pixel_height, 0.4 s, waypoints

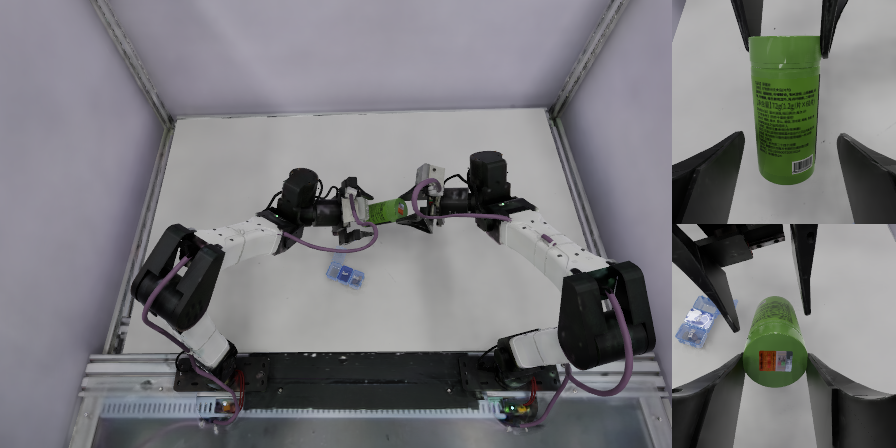R 105 777 476, -94 28 19, 14 -20 97, 48. L 41 815 485, 95 28 16, 5 36 -93, 76. Camera 955, -4 87 49, 100 4 0

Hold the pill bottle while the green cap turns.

R401209178500500500456 L382212136503498500499
